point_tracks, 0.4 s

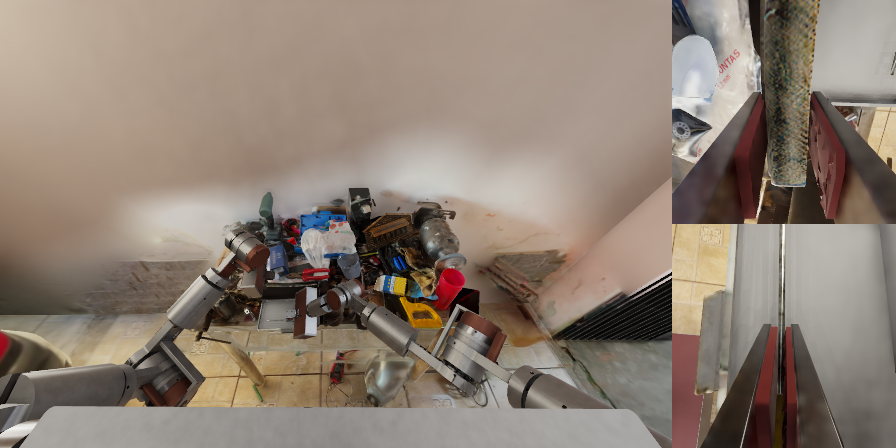R -170 357 857, -57 47 67, -4 -83 55, 2. L -266 226 848, 0 62 79, 5 79 -62, 17. Base. Camera 881, -1 -73 -68
0: (306.1, 312.6, 0.776)
1: (290.5, 322.5, 0.850)
2: (290.9, 316.2, 0.863)
10: (255.3, 270.0, 0.753)
11: (263.5, 289.7, 0.836)
12: (264.9, 280.2, 0.859)
base: (0.000, 0.000, 0.000)

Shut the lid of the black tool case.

0: (306.4, 313.6, 0.788)
1: (290.9, 323.3, 0.862)
2: (291.3, 317.7, 0.873)
10: (255.3, 270.0, 0.753)
11: (263.7, 287.9, 0.840)
12: (264.7, 281.9, 0.855)
